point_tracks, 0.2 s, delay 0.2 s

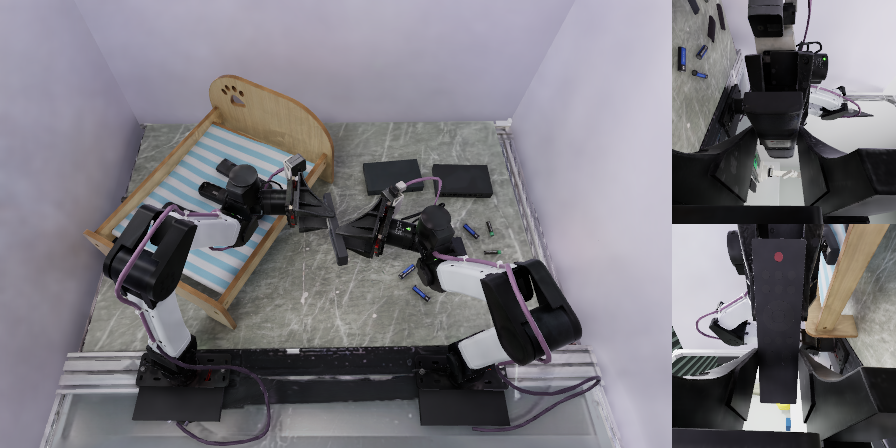R 14 22 847, -96 -25 14, -1 51 86, 41. L -16 -15 869, 100 1 1, 2 -50 -87, 41. Camera 958, 2 -50 -86
0: (398.9, 249.3, 0.831)
1: (342.9, 227.1, 0.821)
2: (342.2, 241.3, 0.874)
10: (272.3, 216.2, 0.868)
11: (328.5, 209.3, 0.843)
12: (328.5, 224.0, 0.895)

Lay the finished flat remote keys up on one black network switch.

0: (398.2, 247.7, 0.831)
1: (342.0, 230.4, 0.839)
2: (341.8, 235.2, 0.856)
10: (272.5, 216.5, 0.868)
11: (328.6, 206.1, 0.830)
12: (328.6, 227.7, 0.908)
